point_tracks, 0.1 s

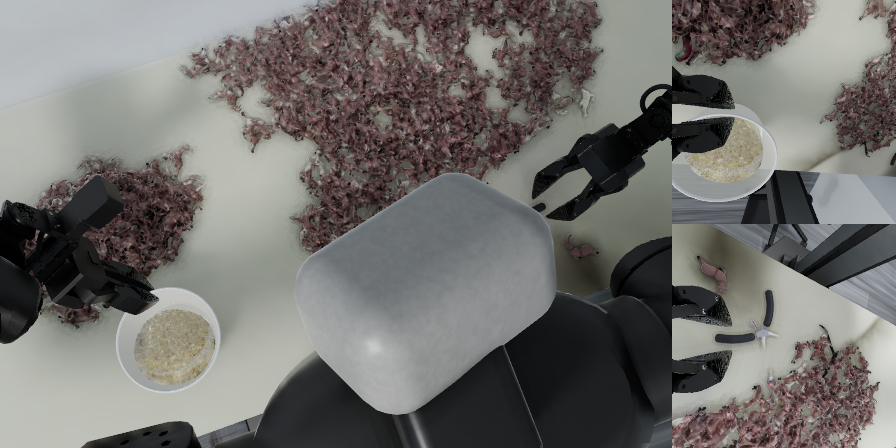R 326 -31 1150, -45 46 77, -57 -81 15, 30. L -262 102 1042, 51 32 80, 45 69 -56, 8. Camera 1162, 0 -18 -98
0: (600.5, 164.0, 1.057)
1: (554.8, 216.9, 1.146)
2: (535.1, 191.0, 1.153)
10: (83.7, 273.9, 0.946)
11: (153.3, 303.9, 1.034)
12: (147.1, 288.9, 1.050)

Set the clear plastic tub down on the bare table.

0: (600.4, 163.4, 1.058)
1: (554.8, 216.3, 1.147)
2: (534.8, 189.9, 1.154)
10: (47.1, 307.5, 0.944)
11: (119.1, 330.2, 1.036)
12: (114.3, 319.7, 1.047)
